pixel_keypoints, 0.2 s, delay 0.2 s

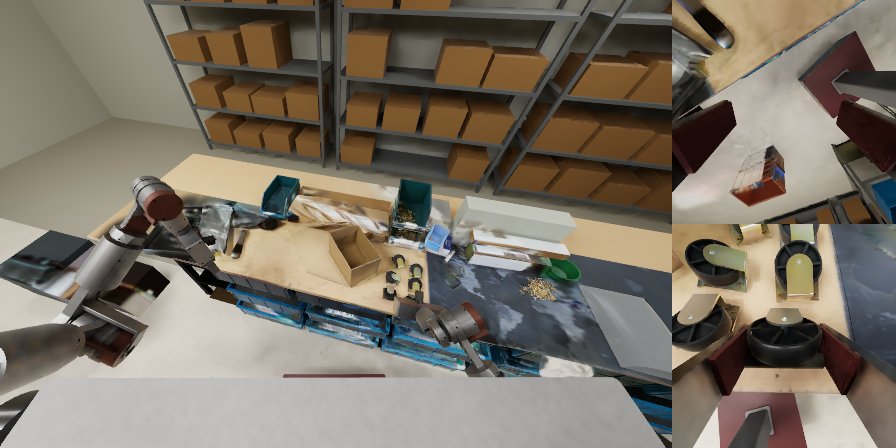R 275 282 818, 13 10 99, 97 18 -14, 51. L -414 122 735, 4 67 74, 72 49 -49, 84. Base. Camera 830, 1 -67 -74

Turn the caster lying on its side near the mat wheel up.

R582646508572615500580617507 B500500500
